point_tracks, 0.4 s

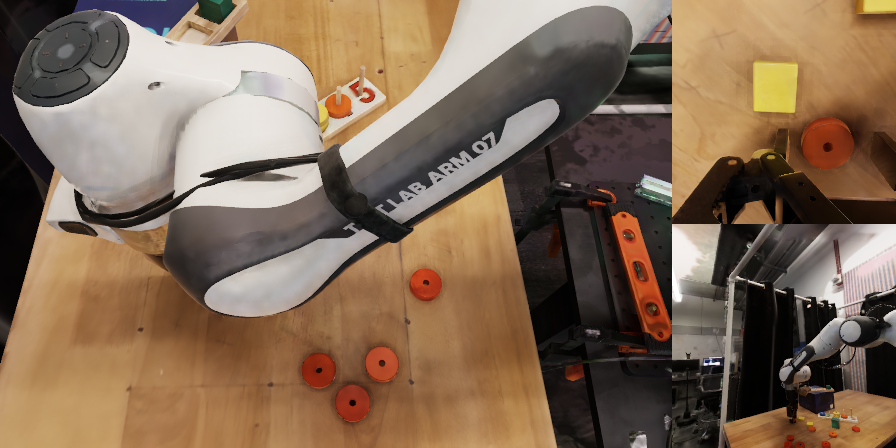R -143 64 570, 2 45 89, 63 69 -35, 58. Camera 552, 0 -45 -89
0: (180.9, 235.2, 0.462)
1: (194.0, 255.5, 0.584)
2: (230.7, 304.7, 0.556)

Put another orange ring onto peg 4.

0: (182.2, 236.0, 0.466)
1: (196.7, 261.8, 0.583)
2: (225.3, 300.3, 0.562)
